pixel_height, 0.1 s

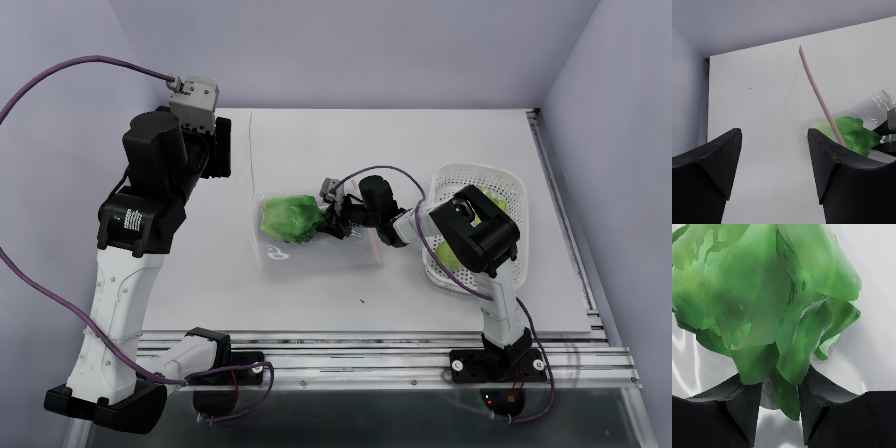R -37 939 551, -90 36 23, 23 -5 97, 27. L -219 560 490, 7 30 95, 98 14 -11, 55. Camera 972, 0 86 50, 100 0 0

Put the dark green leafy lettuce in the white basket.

R321223032500500500473 L208141412500500500501
